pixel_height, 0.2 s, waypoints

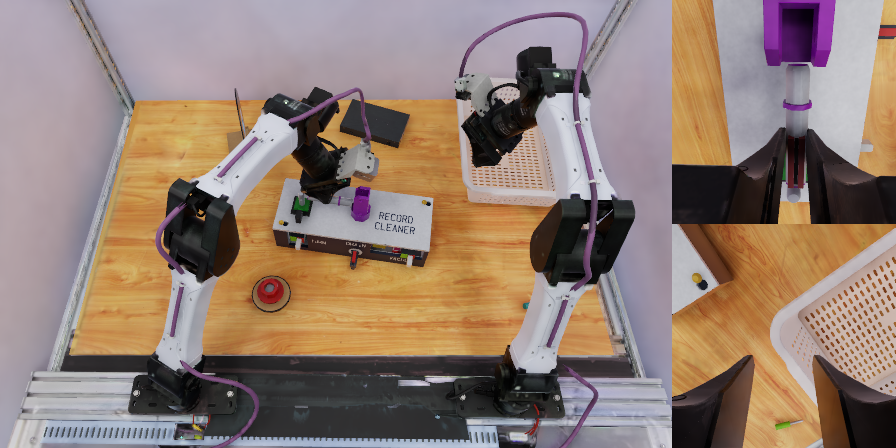R 293 769 607, -39 86 32, 63 -1 78, 44. L -15 837 547, 48 87 -9, -16 -1 -99, 16. Camera 974, 0 87 50, 100 0 0

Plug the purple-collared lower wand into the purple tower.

R482152205500500500501 L328194142501499500484
